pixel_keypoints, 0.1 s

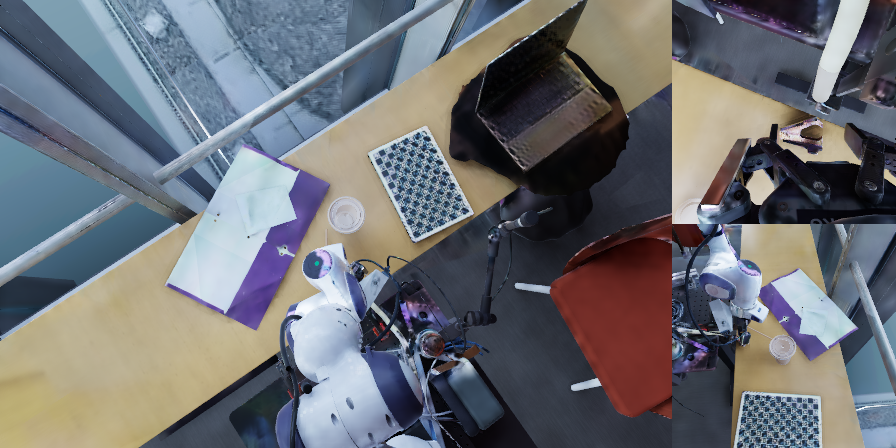R 47 191 1381, 25 32 91, -56 82 -14, 78. Camera 1430, 1 -15 -99

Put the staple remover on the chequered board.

R506586511527577511505624510
